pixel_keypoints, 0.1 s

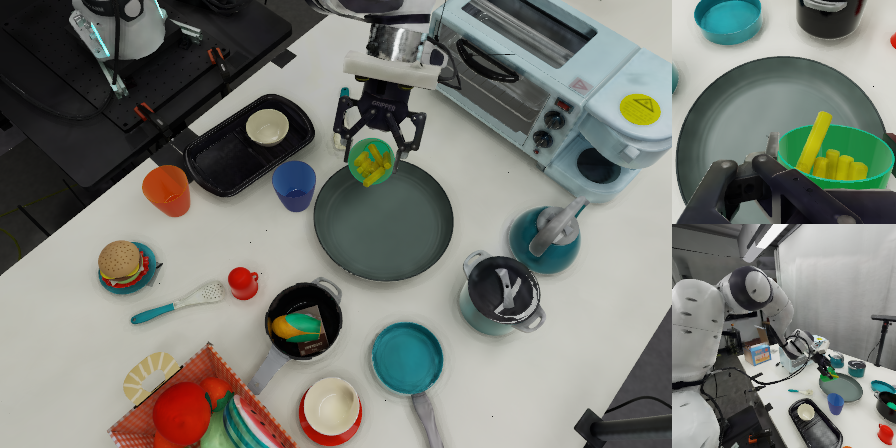R 57 -97 863, -18 92 35, -96 -24 13, 78. Camera 857, 0 -45 -89

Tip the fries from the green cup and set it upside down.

R540275501535389509503372506
